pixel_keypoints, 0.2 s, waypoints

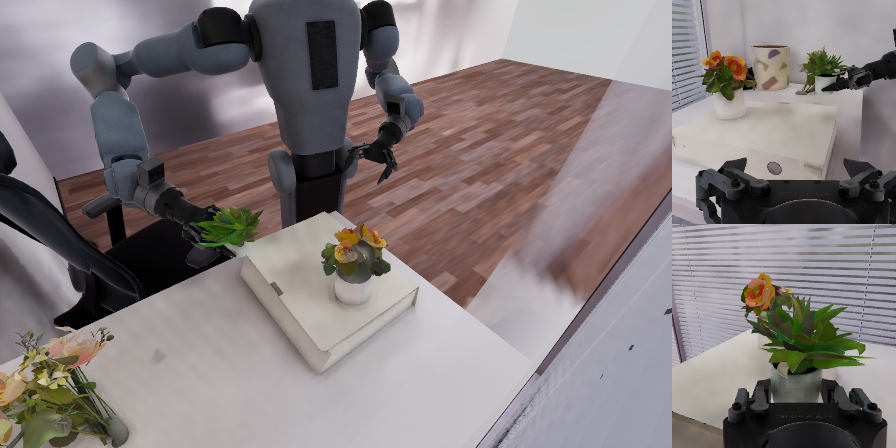R -197 44 681, 86 48 -16, -44 56 -70, 50. L 61 -119 862, -50 75 -42, -85 -33 41, 103. Camera 592, 0 -78 -63

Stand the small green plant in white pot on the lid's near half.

R381488501436514502430526545 L544388500504424498543441502
